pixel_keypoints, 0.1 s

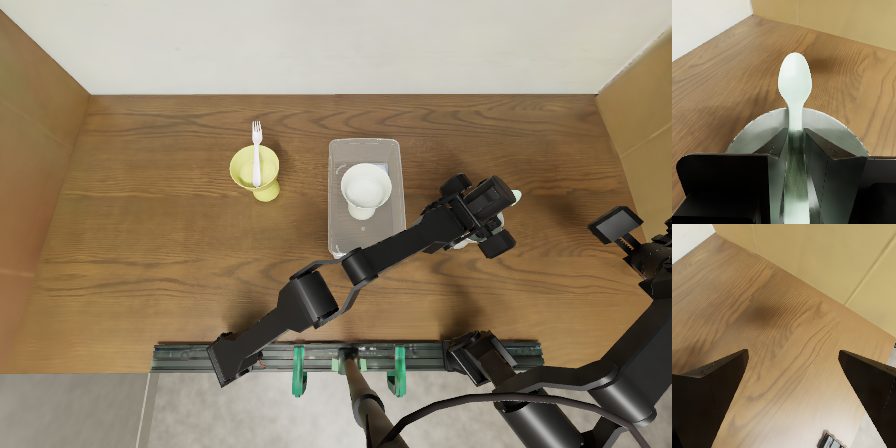R 547 53 558, 50 -7 86, 58 77 -27, 84. L 345 -28 701, 68 -14 72, 47 83 -29, 11. Camera 788, 0 -32 -95

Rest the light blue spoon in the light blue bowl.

R824561500772508501822579499 L629492502655494498643470505
